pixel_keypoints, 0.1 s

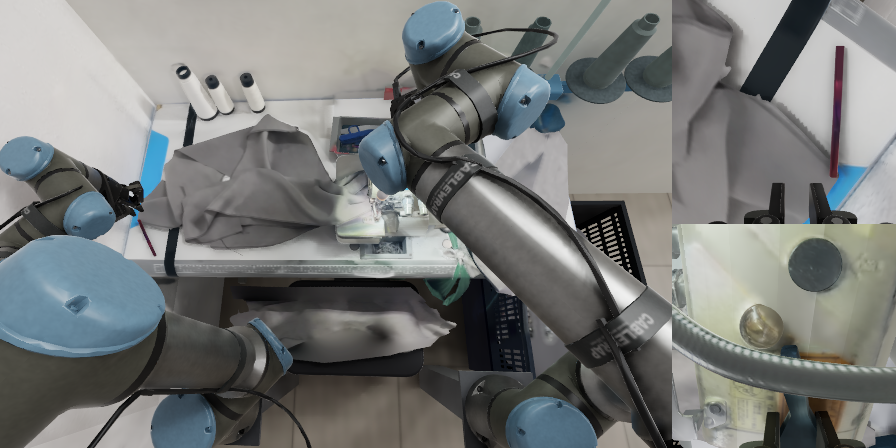R 245 -155 695, 39 27 88, -7 -94 33, 24. L -509 -37 864, 2 26 97, -85 51 -12, 17. Camera 1041, -6 -32 -95

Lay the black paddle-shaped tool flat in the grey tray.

R613335491619391498618378487 L269454500294484500307473500
